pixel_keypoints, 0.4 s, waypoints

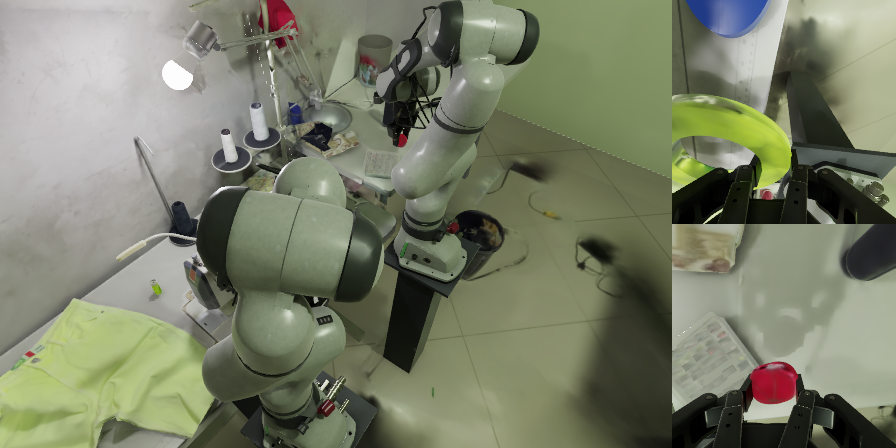R 227 -297 1505, 1 66 75, 72 -53 45, 47. L -91 231 1097, -12 89 44, 91 27 -32, 33. Camera 1064, 0 -66 -75

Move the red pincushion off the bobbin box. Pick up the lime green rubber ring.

R575328526569373531573368519 L481548485484607500478603491
